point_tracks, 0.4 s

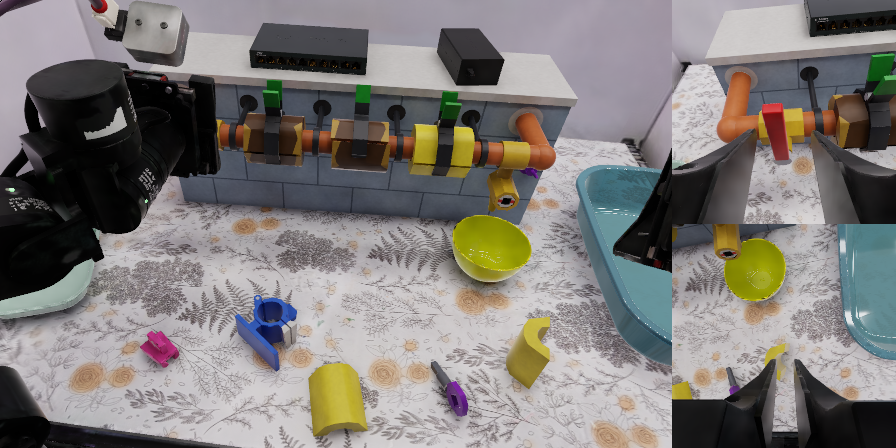R 279 17 422, 3 -11 99, 97 24 0, 16. L -164 -117 508, 8 -67 73, 99 14 1, 47. Camera 519, 4 -72 -69
0: (748.3, 270.8, 0.302)
1: (617.1, 238.2, 0.422)
2: (654.3, 247.3, 0.422)
10: (148.3, 185.0, 0.420)
11: (219.4, 123.7, 0.508)
12: (159.9, 115.4, 0.507)

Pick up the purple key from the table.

0: (748.5, 270.8, 0.303)
1: (616.6, 238.1, 0.422)
2: (654.8, 247.5, 0.422)
10: (166.1, 213.5, 0.369)
11: (241.3, 163.3, 0.474)
12: (177.3, 162.0, 0.477)
